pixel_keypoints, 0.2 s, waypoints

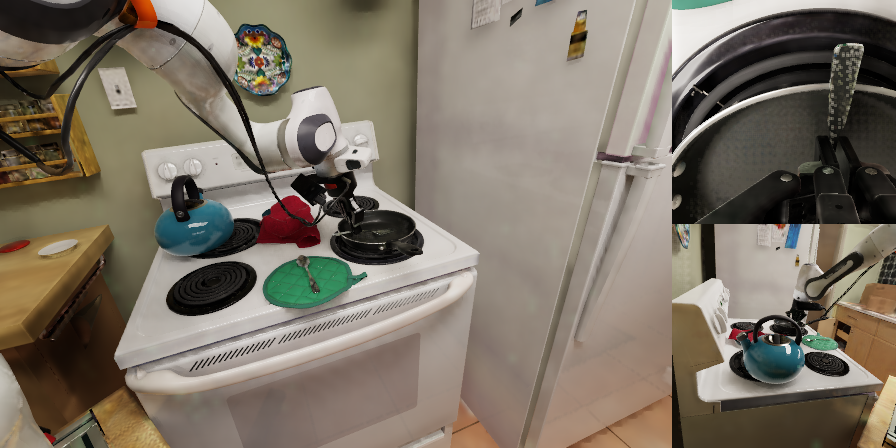R 52 11 778, 32 81 50, -40 -36 84, 6. Camera 394, -9 -90 -43

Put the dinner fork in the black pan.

R507444500523506504519503495
